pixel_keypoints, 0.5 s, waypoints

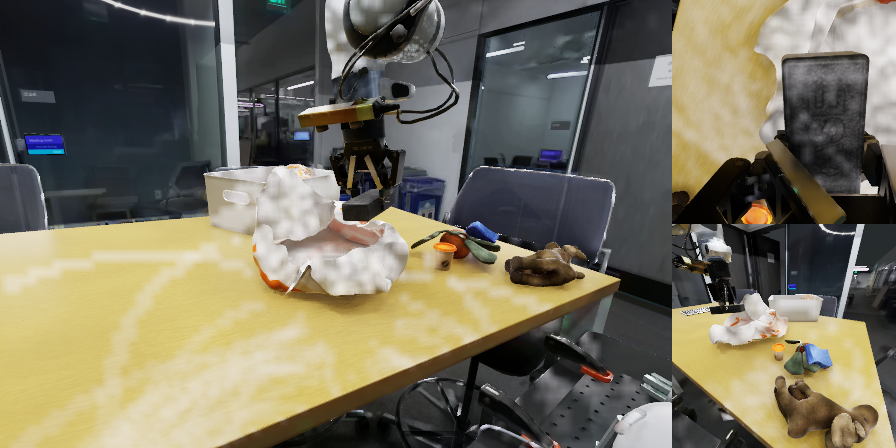R 63 -36 607, 12 95 27, -82 -6 57, 49. Camera 296, 4 -96 -26

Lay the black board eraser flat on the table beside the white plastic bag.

R456408274470533304455529273
